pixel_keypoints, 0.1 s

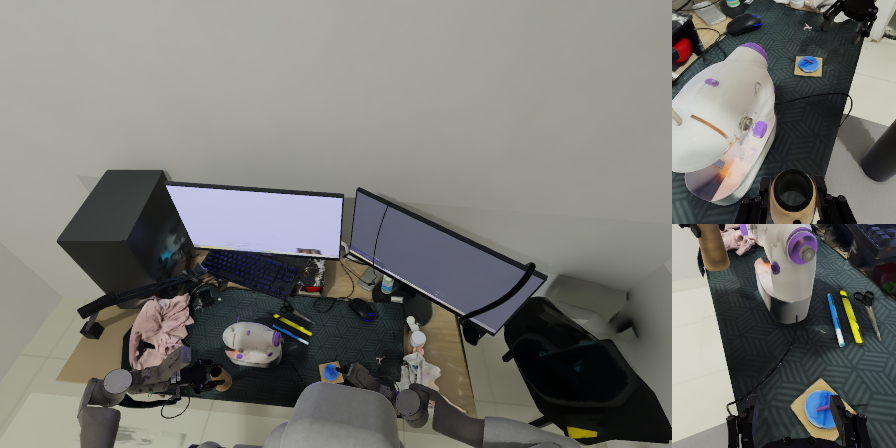R -5 488 999, -80 4 60, 43 -66 62, 69. L -348 445 958, 77 19 61, 32 71 -63, 41. Camera 1168, 3 -68 -73

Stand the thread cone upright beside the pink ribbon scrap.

R531751500491758497505713503 L361731497403744493403719486
